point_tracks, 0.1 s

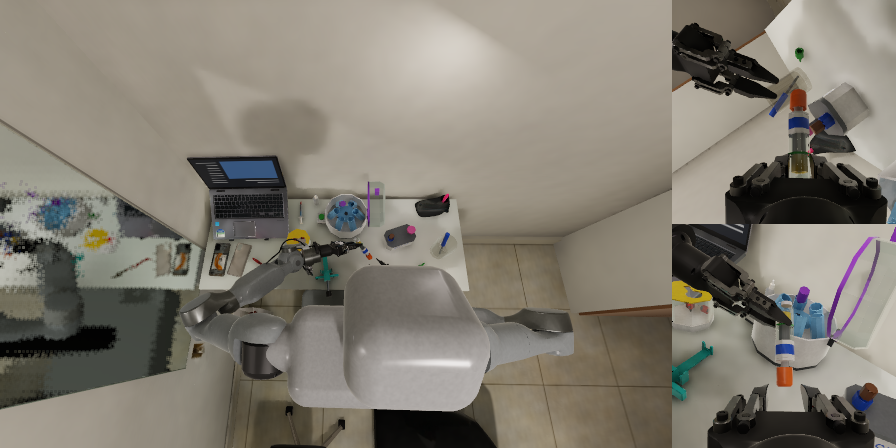R 155 159 1172, -37 -50 78, 80 -60 -1, 38. L 94 82 1179, 95 -17 26, -29 -18 94, 24. Camera 1296, -2 -36 -93
0: (389.1, 282.6, 1.078)
1: (368.4, 267.4, 1.172)
2: (379.7, 258.9, 1.171)
10: (330.9, 249.6, 1.147)
11: (357.0, 242.8, 1.199)
12: (360.9, 245.4, 1.158)

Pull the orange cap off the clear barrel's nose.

0: (387.3, 280.2, 1.089)
1: (366.8, 265.0, 1.183)
2: (378.1, 256.6, 1.182)
10: (330.9, 249.7, 1.147)
11: (358.0, 243.5, 1.188)
12: (359.8, 244.7, 1.169)
